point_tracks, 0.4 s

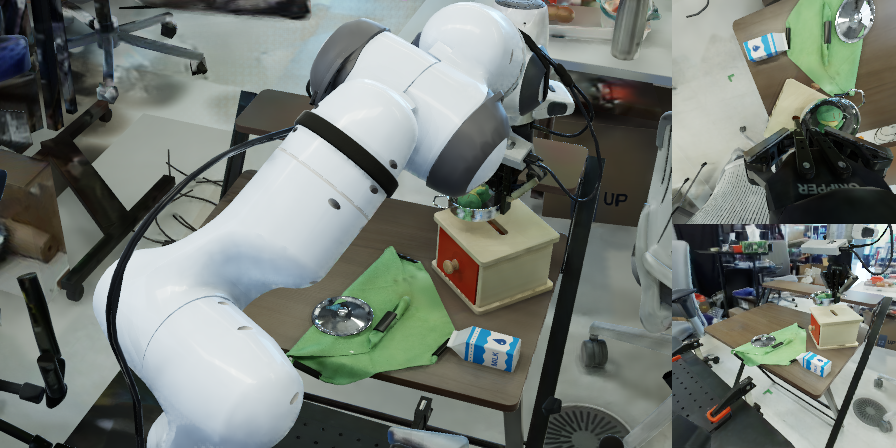R 261 -31 1669, 2 80 59, -80 -34 49, 8. Camera 1129, 0 -81 -59
0: (508.4, 138.9, 1.598)
1: (510.0, 207.0, 1.662)
2: (494.6, 201.2, 1.676)

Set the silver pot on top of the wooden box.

0: (529.8, 149.2, 1.611)
1: (527.3, 215.8, 1.677)
2: (516.1, 211.3, 1.687)
